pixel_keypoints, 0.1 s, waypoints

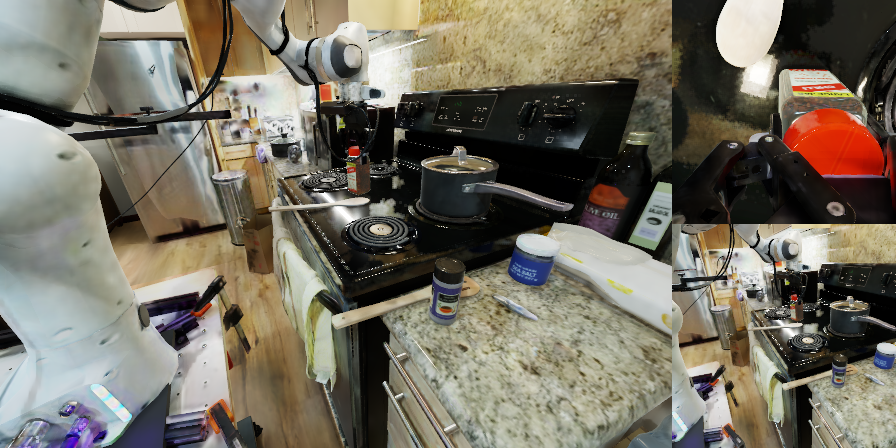R 67 -201 826, 8 89 44, -61 -31 73, 58. Camera 356, -7 -89 -45

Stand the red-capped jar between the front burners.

R520349509526410525517407495
